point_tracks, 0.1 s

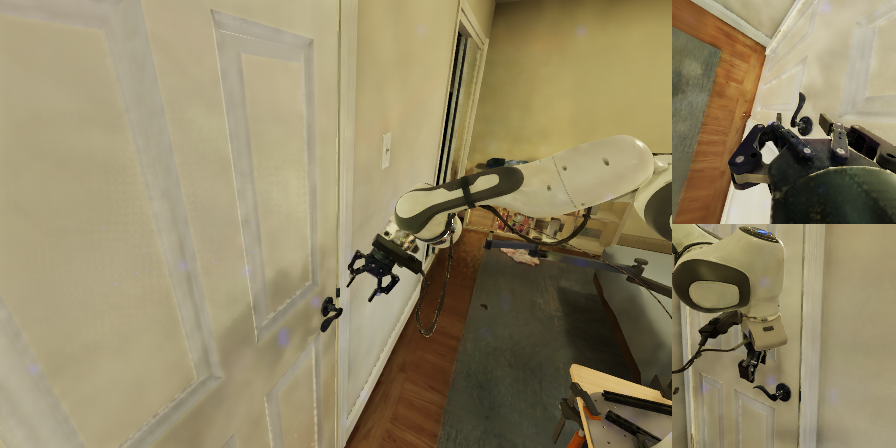R 65 191 817, -54 83 15, -84 -55 1, 68. Camera 738, 0 -92 -40
0: (383.2, 257.3, 0.798)
1: (372.3, 300.4, 0.816)
2: (346.1, 283.3, 0.817)

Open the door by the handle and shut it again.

0: (375.8, 258.4, 0.809)
1: (362.6, 300.8, 0.822)
2: (338.4, 280.9, 0.838)
